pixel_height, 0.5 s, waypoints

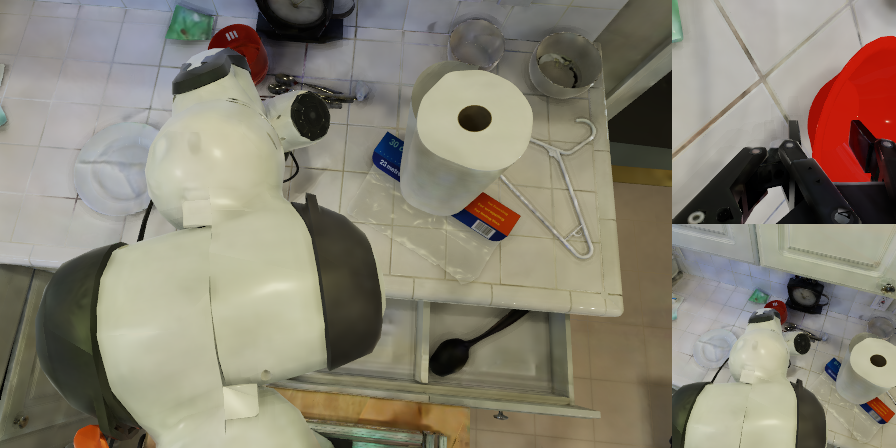R -204 818 417, -50 81 32, -65 -59 48, 42. Camera 860, 0 97 26, 100 0 0

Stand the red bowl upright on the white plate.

R240132035502499498501
